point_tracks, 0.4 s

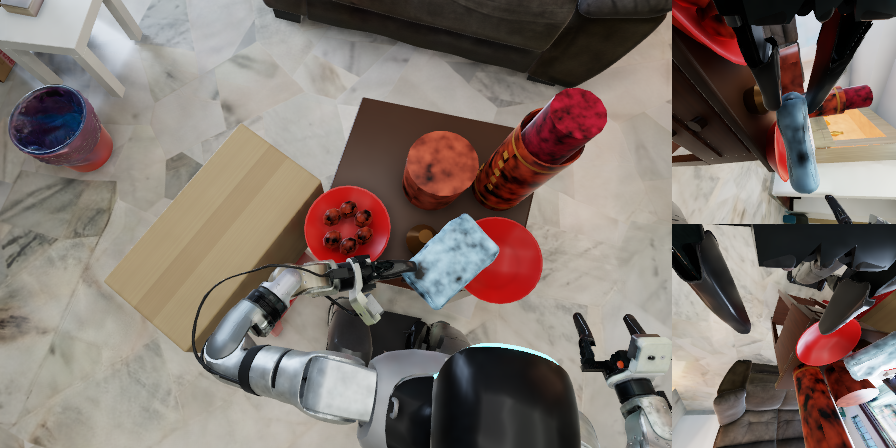R 443 160 707, 0 -75 66, -100 0 0, 78. L 124 80 771, 96 -10 27, 23 -32 -92, 27. Camera 1609, -1 -26 -96
0: (635.9, 394.1, 0.628)
1: (632.3, 320.8, 0.707)
2: (573.4, 320.5, 0.707)
10: (341.1, 277.0, 0.739)
11: (409.4, 265.4, 0.750)
12: (399.5, 271.3, 0.793)

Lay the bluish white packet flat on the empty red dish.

0: (636.1, 394.0, 0.628)
1: (632.3, 320.6, 0.707)
2: (573.3, 320.4, 0.707)
10: (361.5, 277.8, 0.734)
11: (426.5, 265.6, 0.757)
12: (421.9, 268.0, 0.775)
